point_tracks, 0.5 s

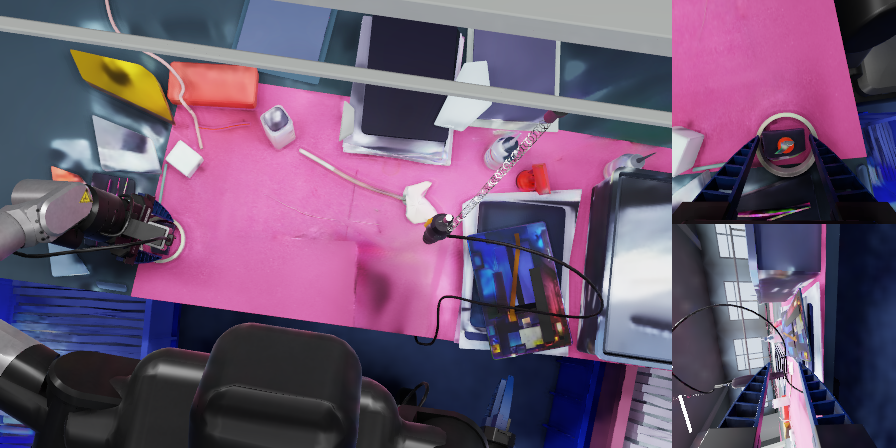R 304 290 1286, 32 -89 33, -7 33 94, 40. L -346 26 1399, 42 24 87, -28 95 -13, 71. Camera 1417, 0 -14 -99
0: (487.5, 450.0, 1.247)
1: (508.7, 382.2, 1.258)
2: (499.0, 386.0, 1.315)
10: (118.7, 222.4, 1.294)
11: (153.4, 259.4, 1.393)
12: (167.8, 215.5, 1.405)

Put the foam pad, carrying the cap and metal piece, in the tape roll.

0: (487.4, 450.0, 1.247)
1: (508.6, 382.3, 1.258)
2: (499.0, 386.0, 1.315)
10: (90.9, 212.5, 1.226)
11: (129.3, 251.8, 1.325)
12: (144.5, 205.8, 1.337)
